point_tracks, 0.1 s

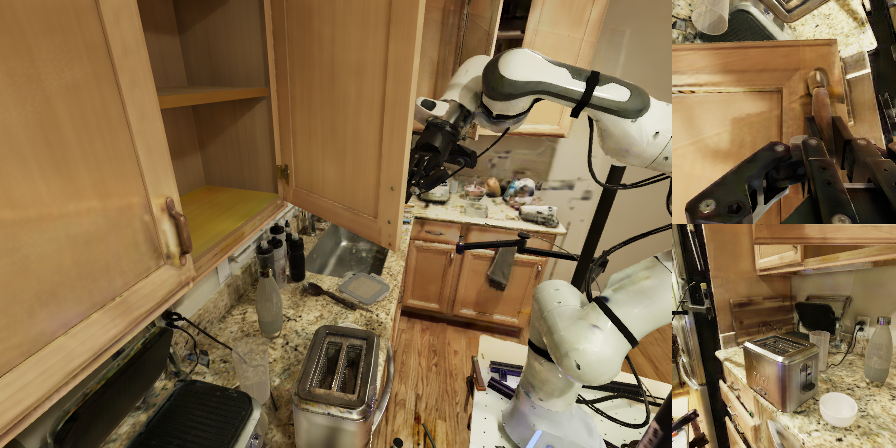R 144 -60 693, -53 85 -7, 62 34 -71, 15. Camera 848, 0 -90 -43
0: (431.4, 149.7, 0.701)
1: (396.7, 193.8, 0.706)
2: (409.4, 198.3, 0.681)

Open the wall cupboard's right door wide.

0: (443.9, 143.2, 0.769)
1: (416.0, 184.4, 0.763)
2: (423.2, 186.3, 0.750)
